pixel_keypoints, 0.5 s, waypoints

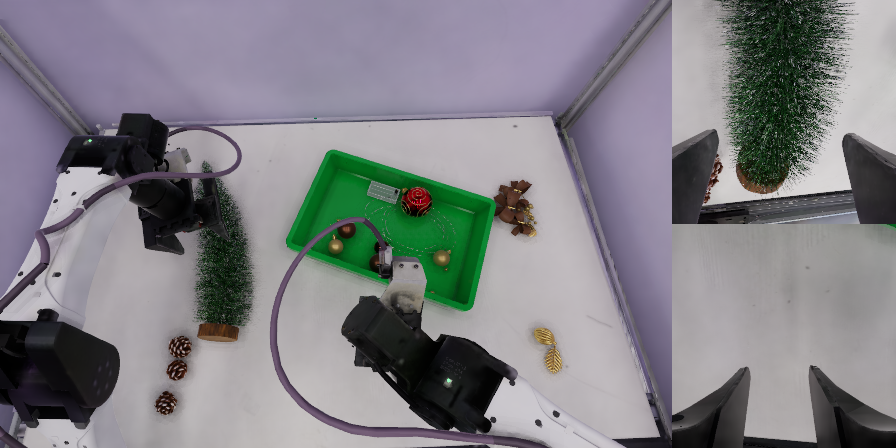R 64 183 615, -14 -10 98, 99 6 15, 40. L -246 26 696, 18 31 93, 95 -31 -8, 87. Camera 758, 0 -41 -91

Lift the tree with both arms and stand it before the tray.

R467704505442641498478646503 L326489500393508500339535500
